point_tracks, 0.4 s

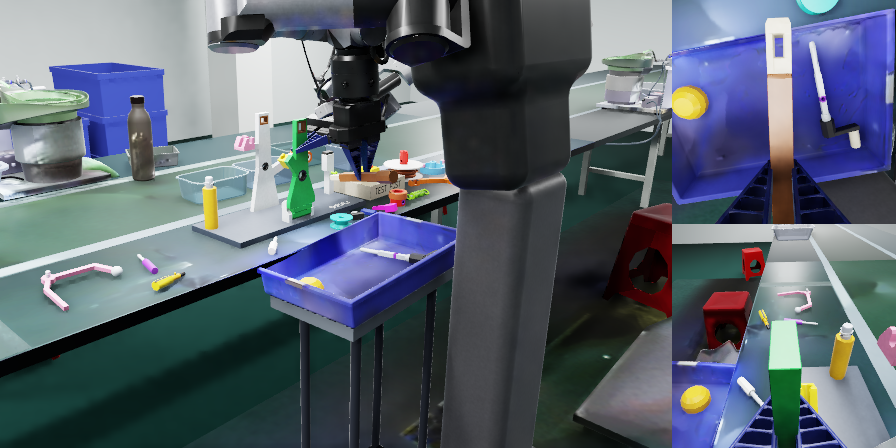R -86 -164 1364, -65 47 -60, -75 -23 63, 12. L 51 -97 1231, 5 91 41, 78 -29 55, 16. Camera 473, 1 -94 -33
0: (332.5, 127.8, 1.436)
1: (301.9, 149.7, 1.354)
2: (291.4, 147.5, 1.374)
10: (359.8, 114.2, 1.181)
11: (368.8, 172.1, 1.241)
12: (354.9, 176.6, 1.221)

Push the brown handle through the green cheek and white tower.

0: (332.5, 127.8, 1.436)
1: (299.9, 149.3, 1.358)
2: (293.4, 147.9, 1.370)
10: (355.8, 96.8, 1.204)
11: (353.8, 154.7, 1.264)
12: (346.6, 156.5, 1.251)
